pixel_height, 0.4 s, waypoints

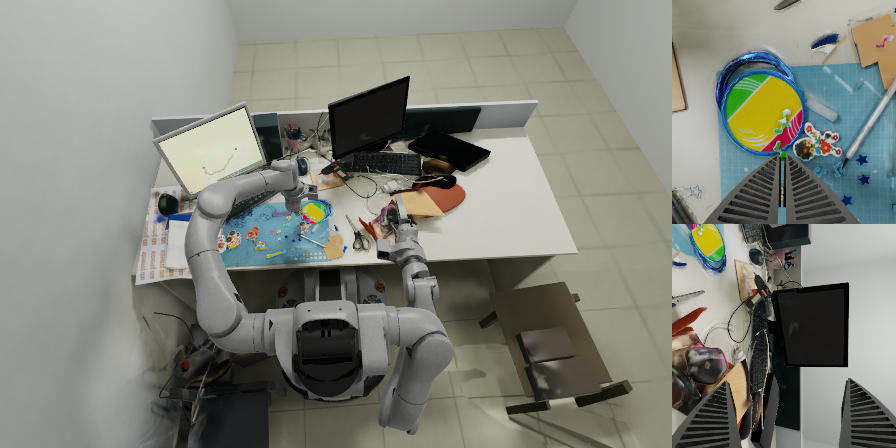R 191 1023 636, -6 33 94, -3 -94 33, 119. L -170 1257 777, 3 99 11, 3 11 -99, 3. Camera 1308, -1 87 50, 100 2 0

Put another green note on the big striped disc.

R397212286500500500499 L306210028505480497499
